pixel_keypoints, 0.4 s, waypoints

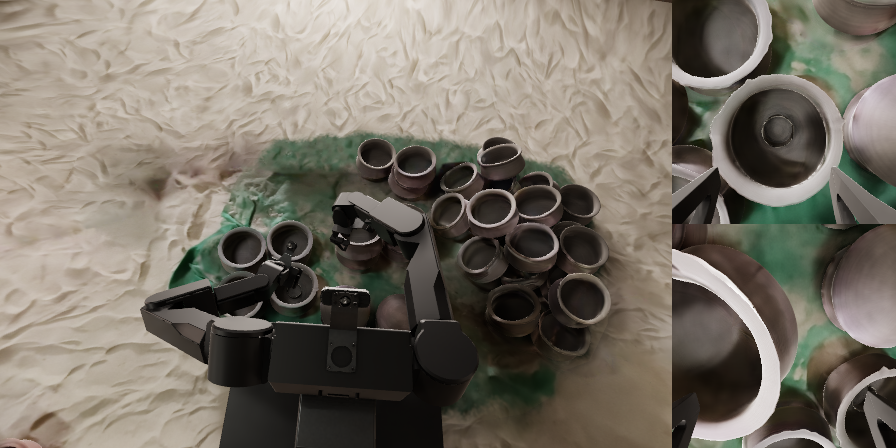R 47 48 1421, 13 64 76, -40 73 -55, 100. L -160 162 1353, 17 9 98, 90 38 -20, 67. Camera 1498, 2 -52 -86

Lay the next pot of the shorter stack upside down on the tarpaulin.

R511501526519514524508549531 L442573500465580499441563501
